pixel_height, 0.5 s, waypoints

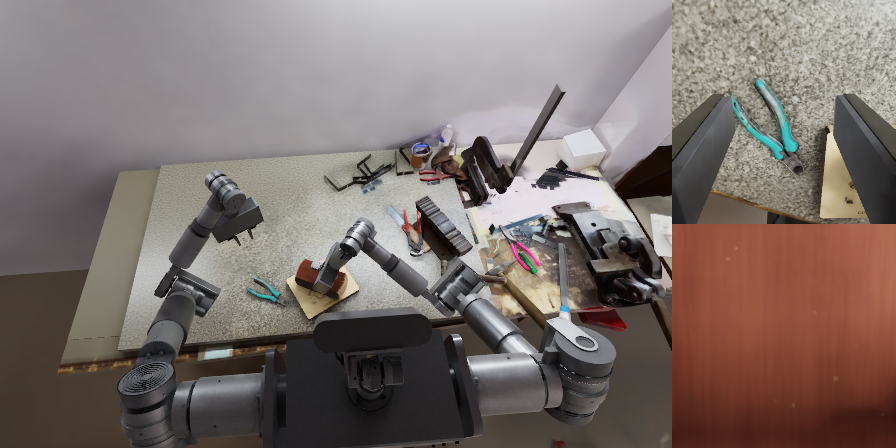R -78 1169 518, -32 94 13, 38 0 93, 80. L -319 1036 596, 1 100 1, 85 -1 52, 37. Camera 1246, -2 85 53, 100 2 0

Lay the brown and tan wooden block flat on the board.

R321275096499500499500 L245239210500499500499
